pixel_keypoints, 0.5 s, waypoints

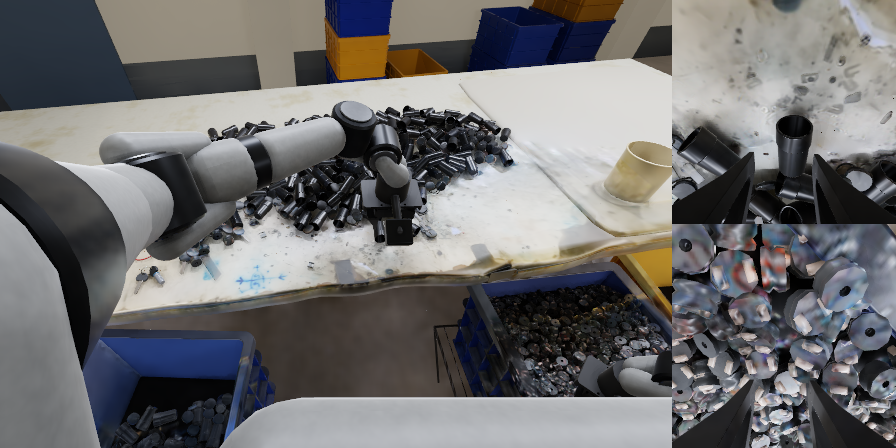R 457 333 600, 0 72 69, -71 -49 51, 33. L 96 0 655, -1 61 79, -100 2 -3, 37. Base. Camera 972, 0 -71 -71

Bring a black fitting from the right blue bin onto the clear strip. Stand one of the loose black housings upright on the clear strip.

R784741519760792521732763515 L552451526529513522560511522 B500500500
